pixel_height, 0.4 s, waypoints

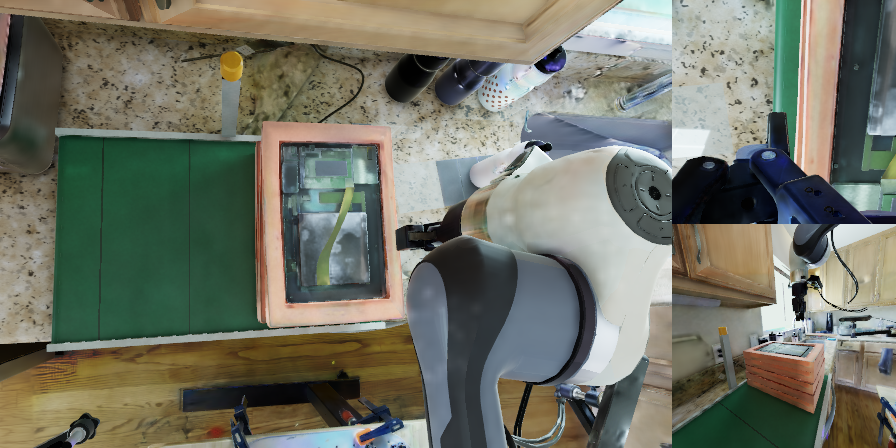R 274 574 59, 0 100 -1, -100 0 -5, 60. Camera 934, 24 96 13, 97 -24 0

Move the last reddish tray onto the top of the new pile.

R426243358501500501501
